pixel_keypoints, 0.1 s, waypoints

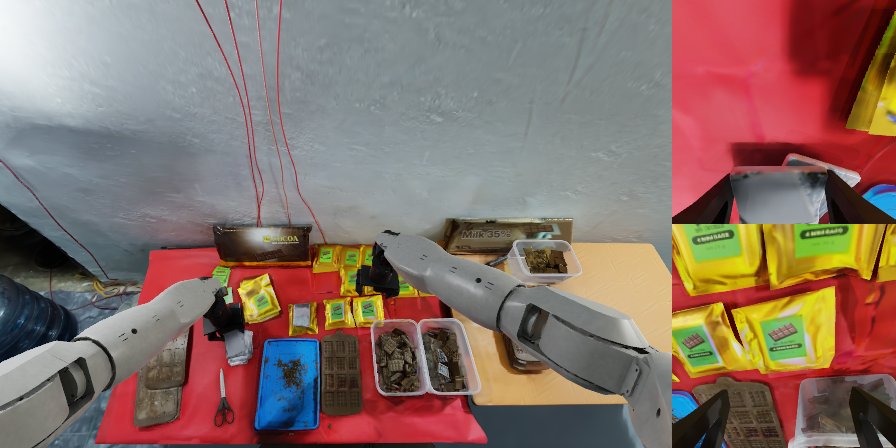R 110 205 969, -10 69 72, 99 14 0, 74. L -302 320 968, 12 71 70, 94 -31 15, 55. Base. Camera 1018, 2 -56 -83

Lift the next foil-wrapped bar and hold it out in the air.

R545568500521601501555608500 L382631500408657499386669501 B500500500
